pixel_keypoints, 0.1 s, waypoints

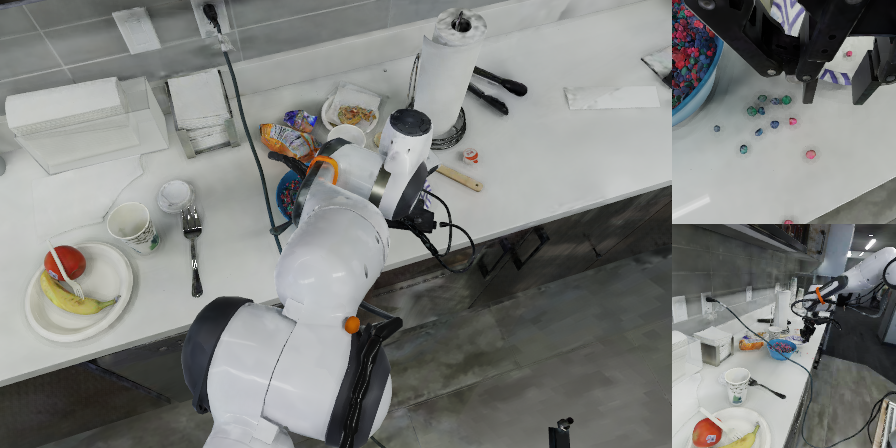R 113 -10 1088, -2 45 89, 99 14 -5, 33. Camera 1037, 0 -45 -89

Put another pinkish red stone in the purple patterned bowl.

R553463486537501488557505487
